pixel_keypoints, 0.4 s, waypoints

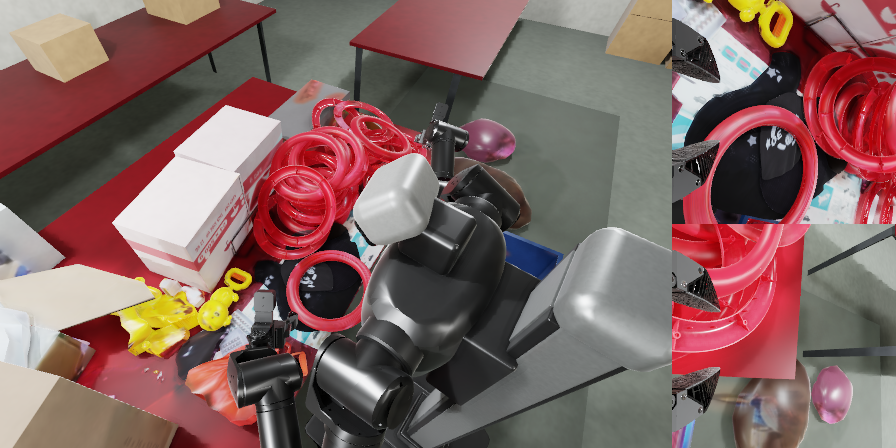R 399 -352 1505, 18 -11 98, 94 32 -14, 56. L -164 258 1002, 3 -13 99, 100 3 -3, 58. Camera 1104, 0 -61 -79

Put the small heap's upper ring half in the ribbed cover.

R590384521581386518595391519 L435659500458633500430631500
